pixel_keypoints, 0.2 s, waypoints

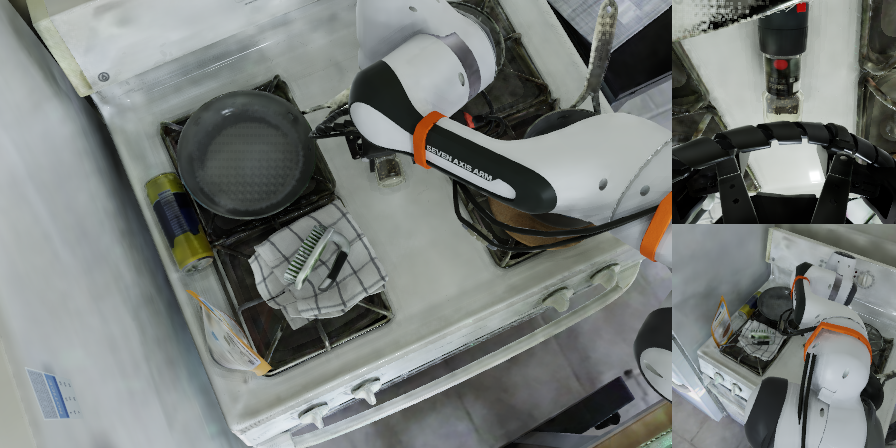R 85 -95 1097, 6 52 85, 98 -20 5, 62. Camera 1108, 0 -26 -96

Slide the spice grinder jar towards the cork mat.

R557326502532413501582396501
